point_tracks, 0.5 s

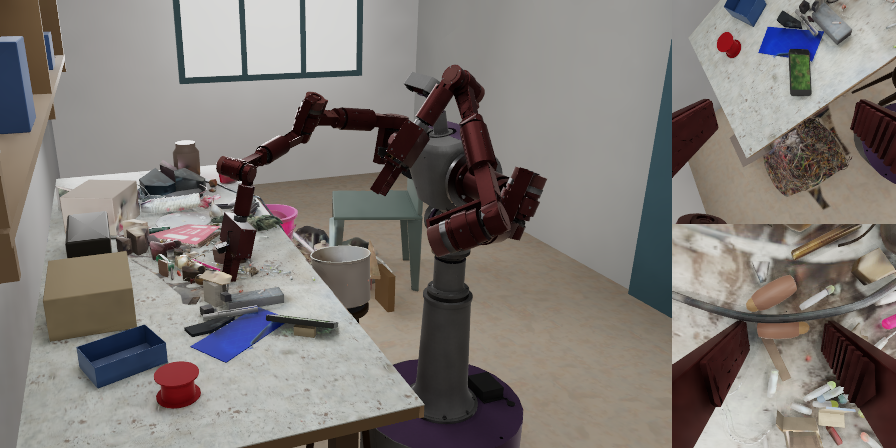R -305 141 1857, -22 95 23, -44 -31 85, 49. L 102 -82 1482, -54 83 12, 22 0 97, 92. Camera 790, 0 -94 -34
0: (237.5, 233.6, 1.829)
1: (233.3, 277.7, 1.828)
2: (226.2, 268.8, 1.886)
10: (409.8, 143.7, 1.468)
11: (384.5, 189.6, 1.537)
12: (376.9, 186.8, 1.428)

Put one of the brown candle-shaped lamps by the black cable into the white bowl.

0: (237.3, 235.7, 1.830)
1: (233.0, 279.6, 1.830)
2: (226.1, 271.0, 1.885)
10: (409.8, 143.5, 1.466)
11: (384.5, 189.5, 1.535)
12: (376.8, 186.7, 1.425)
